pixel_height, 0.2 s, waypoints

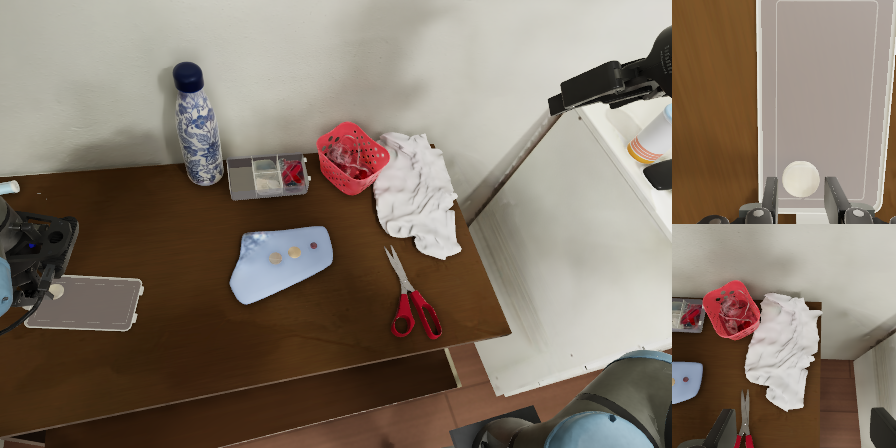R 350 317 394, -13 88 45, 96 0 28, 87. L -379 714 280, 0 100 1, 2 1 -100, 34. Camera 749, 12 84 52, 99 -15 0

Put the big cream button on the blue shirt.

L049287027500500500501
